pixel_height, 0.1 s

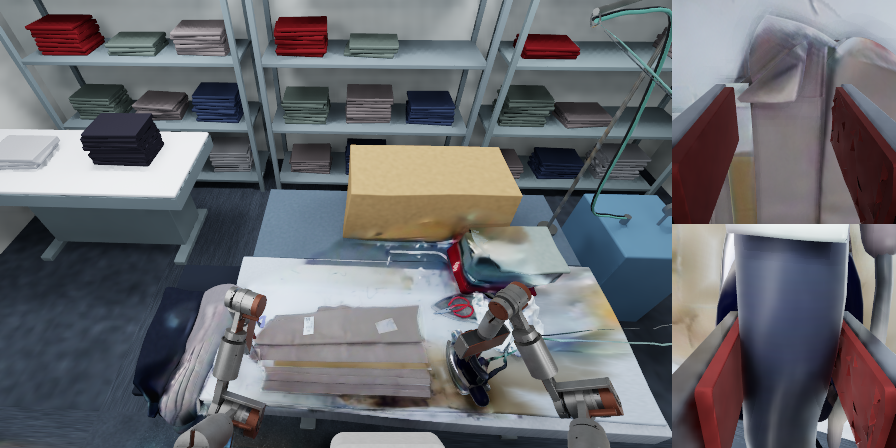R 439 1154 491, 0 100 -1, 95 0 31, 29. L -309 1192 558, 0 100 0, 2 0 100, 33. Camera 1291, -1 72 69, 100 1 0

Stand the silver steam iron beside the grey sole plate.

R469356129501500500471 L252342099500500500499
